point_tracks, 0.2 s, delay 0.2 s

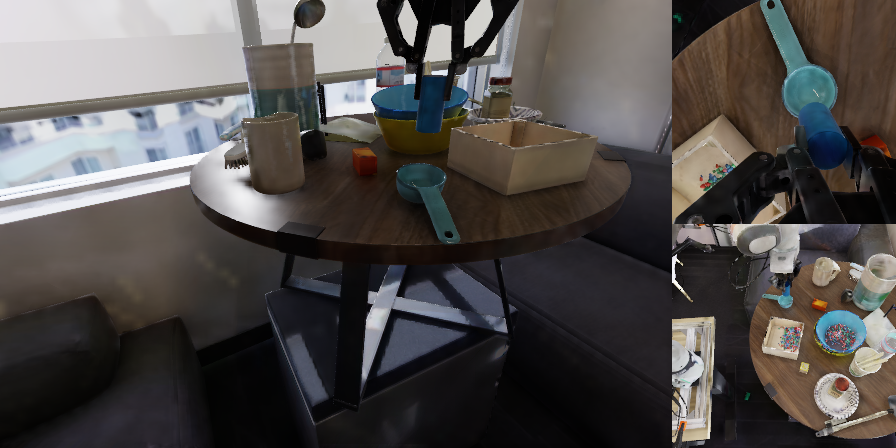R 110 -153 369, 1 87 49, -94 -16 30, 30. Camera 181, -6 -88 -47
0: (450.6, -47.6, 0.309)
1: (456.5, 89.2, 0.361)
2: (411.3, 87.7, 0.376)

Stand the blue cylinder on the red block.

0: (367.4, -5.9, 0.412)
1: (375.7, 95.1, 0.467)
2: (361.6, 95.6, 0.471)
